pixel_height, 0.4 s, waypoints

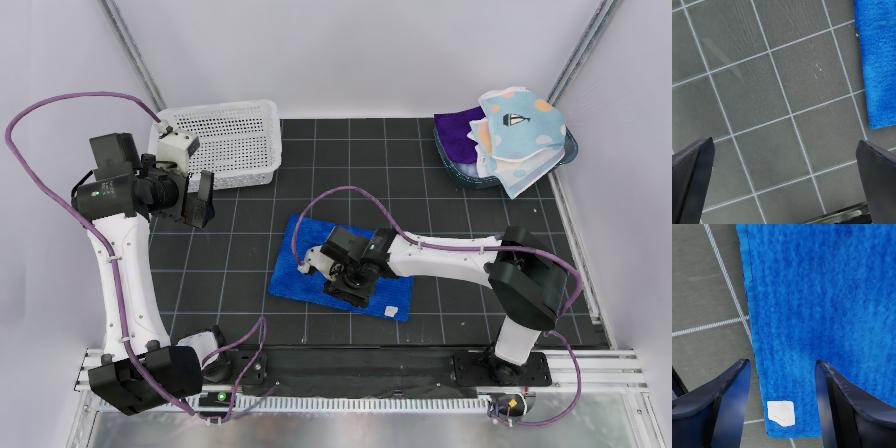R 35 891 333, -30 95 8, 26 0 96, 41. L -292 667 435, 22 73 64, 94 0 -33, 86. Camera 949, -1 86 50, 100 1 0

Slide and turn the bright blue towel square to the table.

R373236073499498501501 L191204282500500500501
